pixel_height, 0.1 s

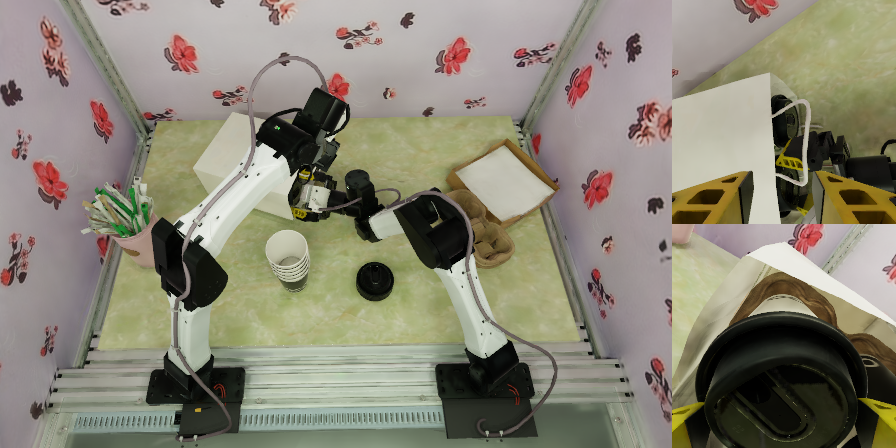R -102 890 622, -92 15 35, 21 -59 78, 74. L -44 692 611, 5 72 69, 85 33 -41, 32. Camera 965, 0 86 51, 100 0 0

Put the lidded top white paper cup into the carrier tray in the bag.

R297191074500502500496 L317144272500500500501
